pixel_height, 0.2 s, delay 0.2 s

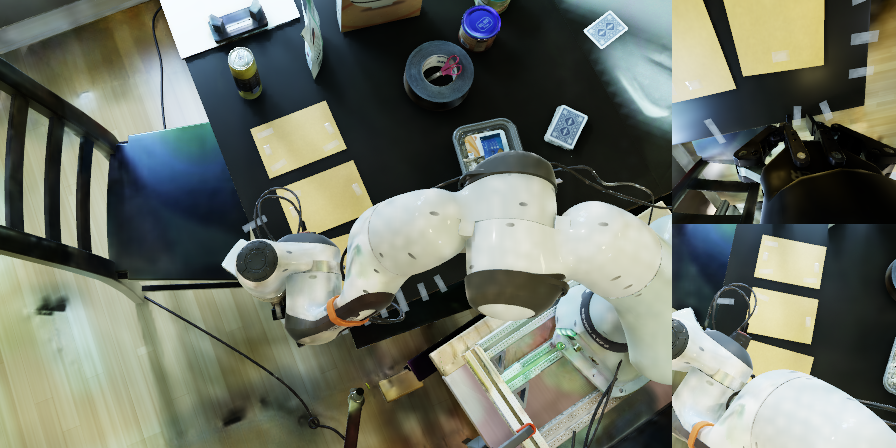R -142 1361 199, 0 100 0, 20 0 -98, 30. Camera 1383, -1 97 25, 100 1 0

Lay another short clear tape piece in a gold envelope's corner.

R278292020500500499501
